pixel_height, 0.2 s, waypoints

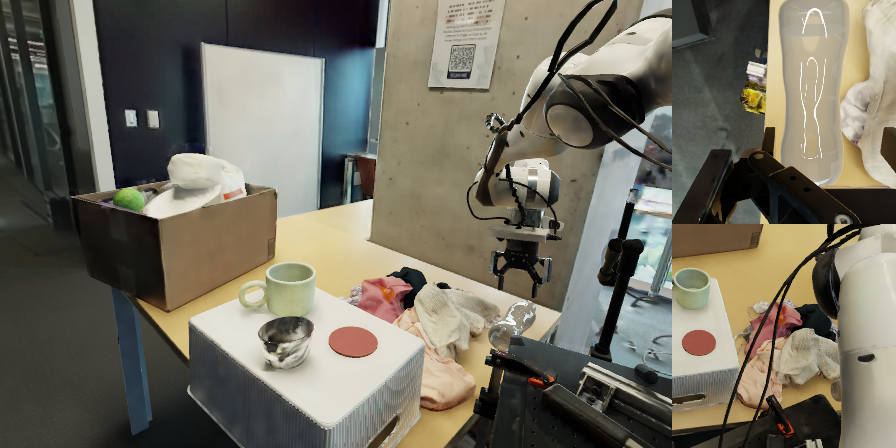R 497 445 878, -3 97 -24, -73 14 66, 79. Camera 557, 2 30 95, 100 -5 0

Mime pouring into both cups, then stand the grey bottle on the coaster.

R516304085503500503501
